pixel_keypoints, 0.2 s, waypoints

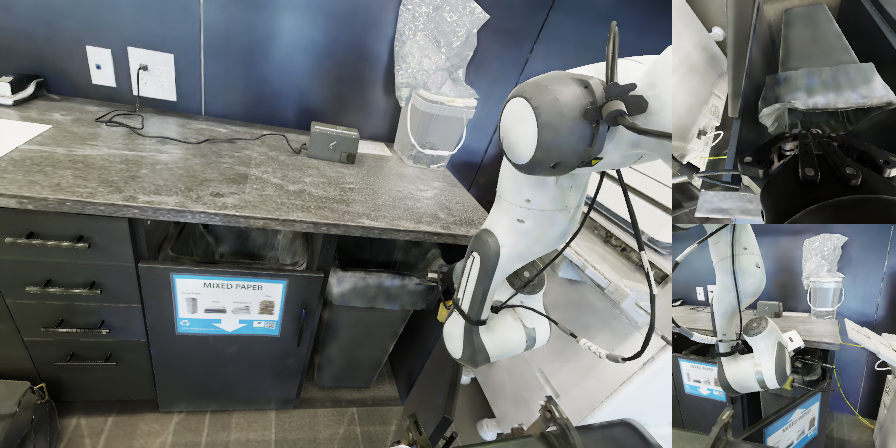R 269 147 899, -12 19 97, -98 -19 -8, 0. Camera 433, 19 -82 -53

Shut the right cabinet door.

R644588473623600471619599473
